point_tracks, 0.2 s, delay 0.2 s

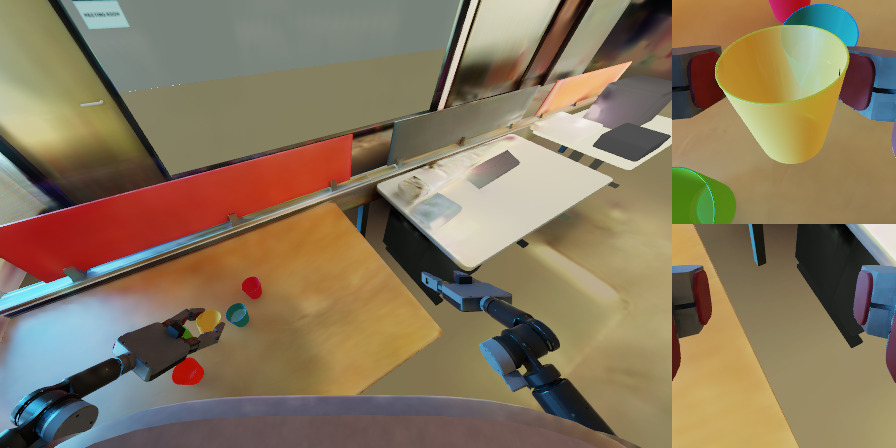R 398 198 867, -2 -5 100, 100 -1 2, 105. L -450 349 829, 26 2 97, 86 46 -24, 61. Base. Camera 972, 0 -69 -73
0: (458.2, 286.4, 0.747)
1: (424.4, 276.3, 0.866)
2: (457.0, 275.9, 0.868)
10: (182.0, 335.1, 0.713)
11: (220.3, 326.4, 0.819)
12: (204.0, 313.9, 0.838)
base: (0.000, 0.000, 0.000)

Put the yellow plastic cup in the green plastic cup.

10: (179.4, 341.3, 0.699)
11: (211.4, 317.0, 0.810)
12: (203.8, 313.9, 0.813)
base: (0.000, 0.000, 0.001)
